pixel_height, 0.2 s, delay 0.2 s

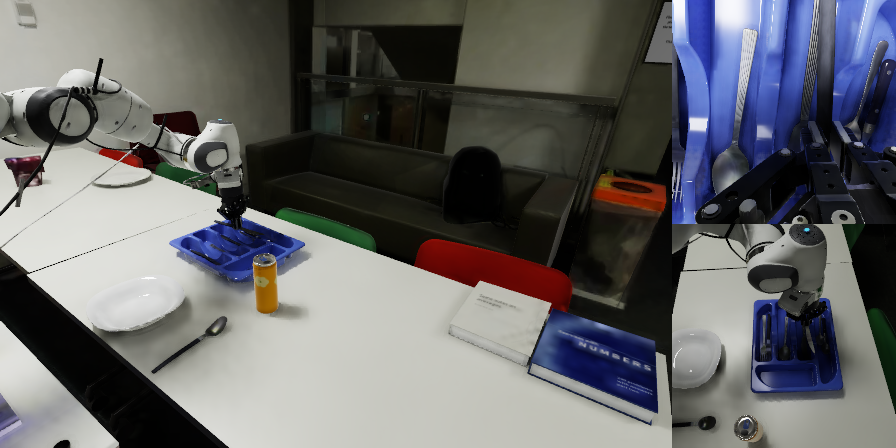R -313 548 1149, 5 100 7, 50 -8 86, 11. Camera 626, 1 42 91, 100 -3 0

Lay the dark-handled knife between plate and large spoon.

R234224087498500501489
